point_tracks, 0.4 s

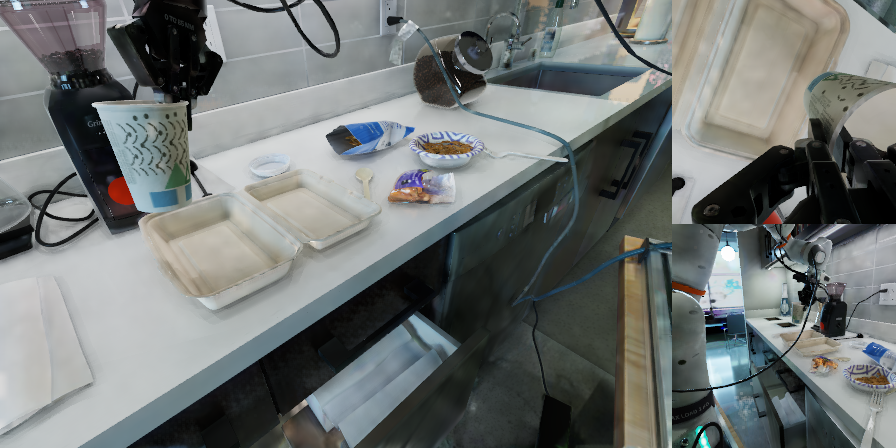R -188 -124 385, -7 96 26, -40 21 -89, 7. Camera 303, -8 -82 -56
0: (170.7, 3.7, 0.354)
1: (186.5, 119.9, 0.398)
2: (167.1, 118.2, 0.373)

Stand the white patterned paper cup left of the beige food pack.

0: (117.3, 10.6, 0.314)
1: (139.4, 138.9, 0.357)
2: (113.3, 137.8, 0.332)
